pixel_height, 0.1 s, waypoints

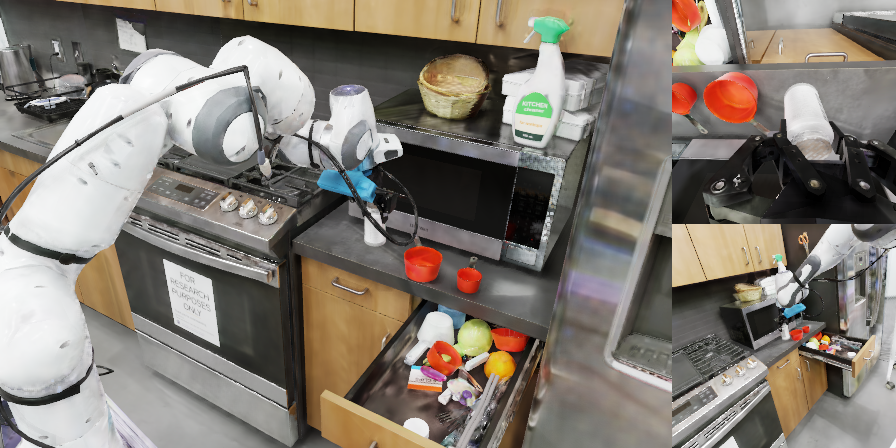R 95 599 1130, 21 95 23, -79 3 61, 52. Camera 736, 0 48 88, 100 0 0

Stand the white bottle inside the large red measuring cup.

R401217148500496504461
